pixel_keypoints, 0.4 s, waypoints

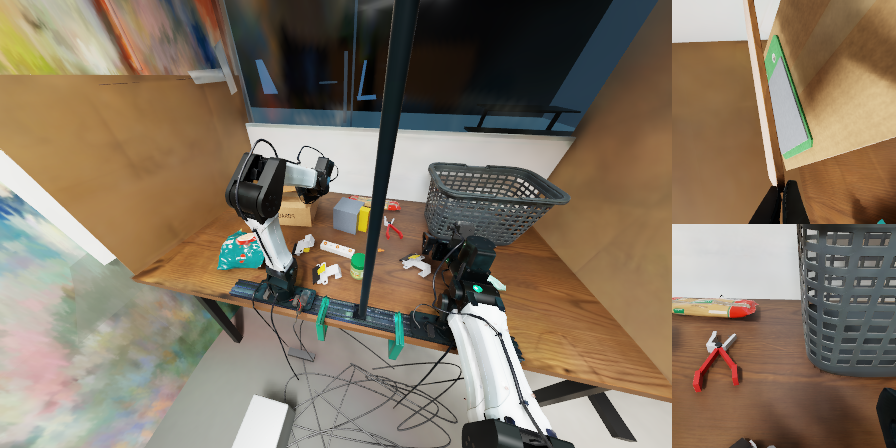R 358 45 638, 16 -49 86, 99 11 -11, 110. L -161 -146 819, -58 -9 81, 28 91 31, 4. Camera 621, 0 -78 -63

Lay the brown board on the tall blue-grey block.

R619555500586517500626524500 L476447500463452497462447501
